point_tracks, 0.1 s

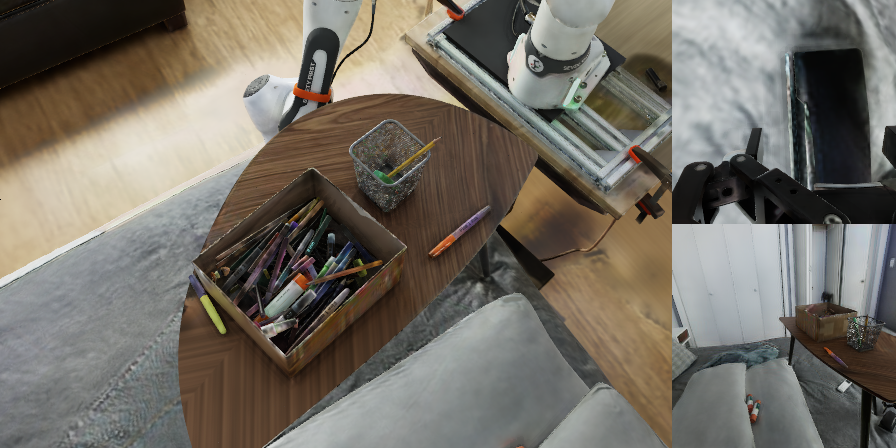R -28 -41 1729, 40 70 59, -44 71 -55, 88. Camera 1075, 1 -46 -89
0: (302.0, 167.6, 1.658)
1: (334.2, 190.3, 1.759)
2: (313.5, 222.9, 1.699)

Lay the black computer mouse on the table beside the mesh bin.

0: (300.7, 174.0, 1.671)
1: (332.4, 197.3, 1.771)
2: (310.3, 229.2, 1.711)
